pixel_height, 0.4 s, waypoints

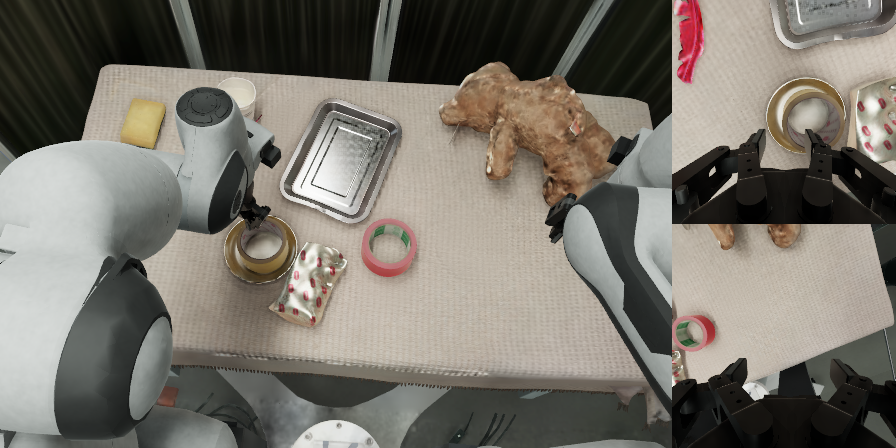R 367 778 295, 0 100 0, 90 -1 -44, 85. L -149 952 422, 0 100 0, 84 0 -55, 42. Camera 1069, 2 92 39, 100 -2 0

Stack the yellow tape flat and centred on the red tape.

R587249291500500500500 L245229052500500500501
